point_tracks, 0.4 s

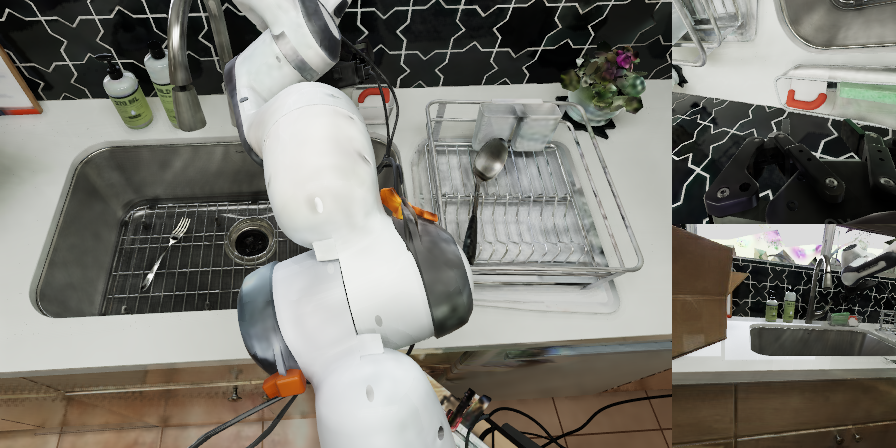R 36 -306 882, 46 9 89, -89 7 45, 61. Camera 741, 1 -52 -86
0: (325.4, 48.5, 0.775)
1: (371.7, 70.0, 0.863)
2: (335.7, 79.1, 0.900)

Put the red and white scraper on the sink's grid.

0: (331.4, 57.8, 0.815)
1: (377.9, 78.3, 0.898)
2: (342.0, 88.7, 0.939)
